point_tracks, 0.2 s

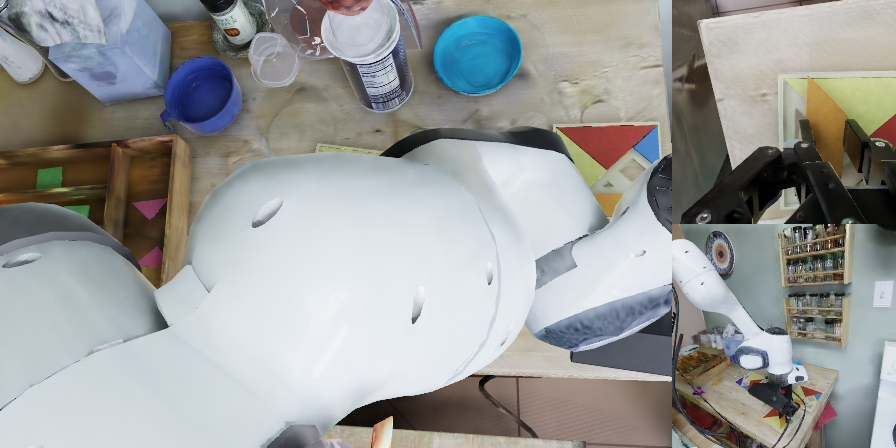R 319 82 780, 21 29 93, -96 -11 25, 28. Camera 856, -23 -29 -93
0: (636.4, 272.1, 0.668)
1: (638.4, 298.6, 0.773)
2: (593.1, 292.9, 0.786)

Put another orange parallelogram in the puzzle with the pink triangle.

0: (652.5, 268.0, 0.668)
1: (649.7, 294.1, 0.775)
2: (613.7, 290.0, 0.785)
